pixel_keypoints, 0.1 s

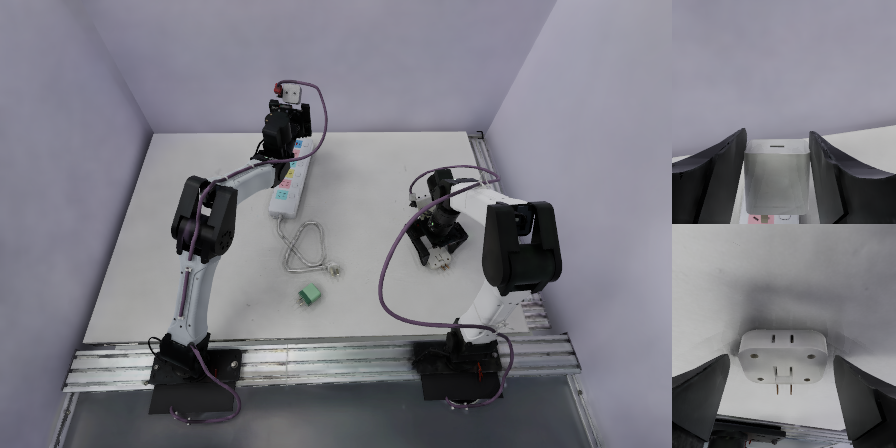R 277 81 930, -2 51 86, 91 -34 22, 87. L -110 -319 962, 16 -85 49, 99 14 -8, 54. Camera 857, 2 -51 -86

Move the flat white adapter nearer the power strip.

R612515506582559502616536505 L452381502468337504456334501
